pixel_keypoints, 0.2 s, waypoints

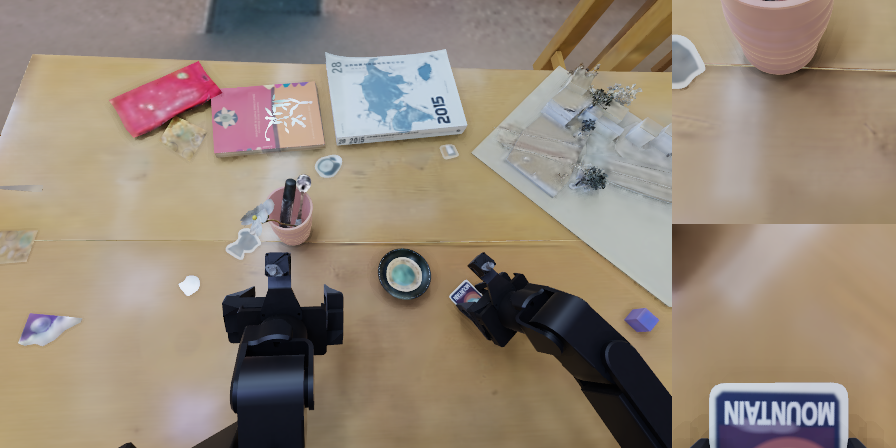R 242 133 604, -31 2 95, 75 -62 25, 48. L -67 99 481, -5 -33 94, 100 -2 5, 99. Camera 617, 3 -35 -94

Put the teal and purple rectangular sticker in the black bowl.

R692627486623623489645588487 L445690500497602500409605500
